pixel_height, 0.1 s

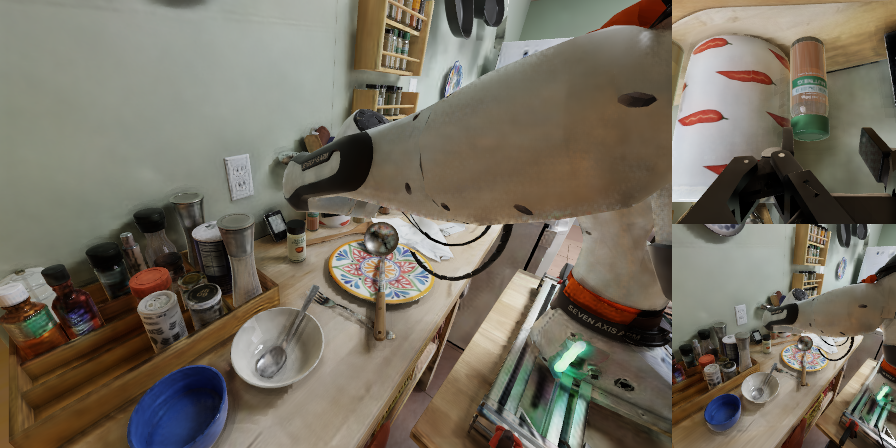R -35 268 681, -29 66 69, -92 1 -39, 53. Camera 407, 2 46 89, 100 -4 0

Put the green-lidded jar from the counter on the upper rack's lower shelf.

R319199134500502501500
